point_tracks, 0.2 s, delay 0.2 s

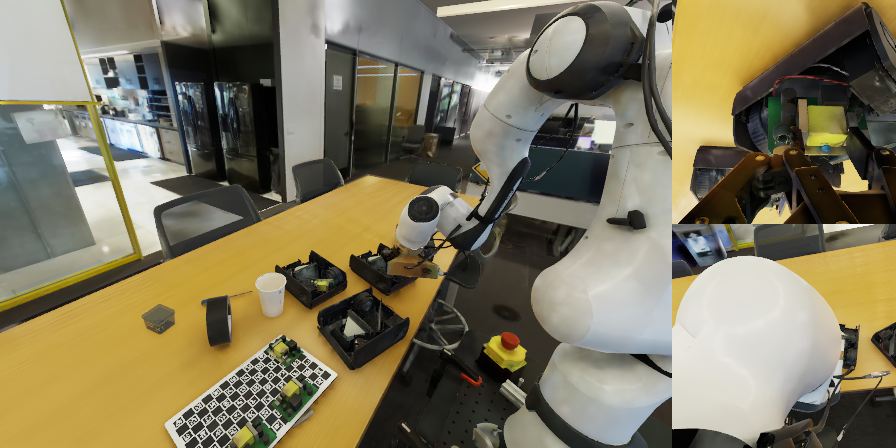R 214 135 919, 4 50 86, -99 -8 9, 35. Camera 603, 4 -91 -42
0: (405.8, 248.9, 0.815)
1: (407.6, 264.7, 0.916)
2: (391.2, 263.2, 0.921)

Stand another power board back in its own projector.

0: (405.8, 248.9, 0.817)
1: (402.5, 264.2, 0.919)
2: (396.5, 263.7, 0.921)
